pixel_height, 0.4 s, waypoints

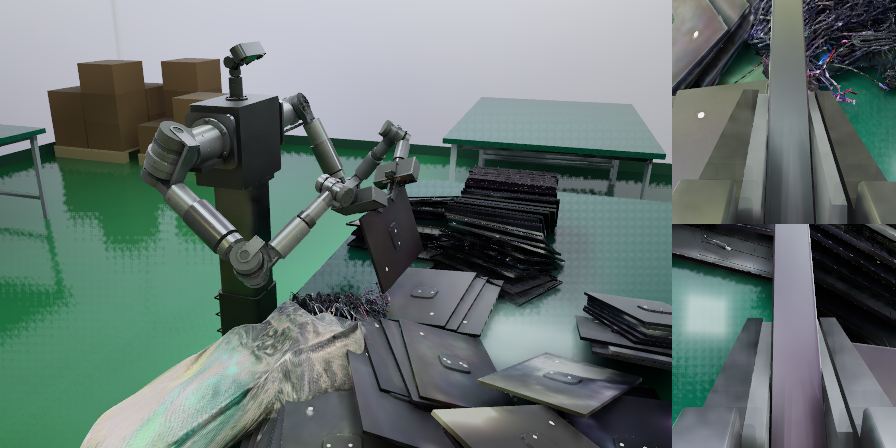R 132 604 1779, 55 49 68, 84 -35 -42, 9. L 184 596 1888, -23 49 -84, -84 34 43, 9. Camera 905, 0 34 94, 100 0 0

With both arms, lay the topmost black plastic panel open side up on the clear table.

R376208292522499547491 L391196298522499546491
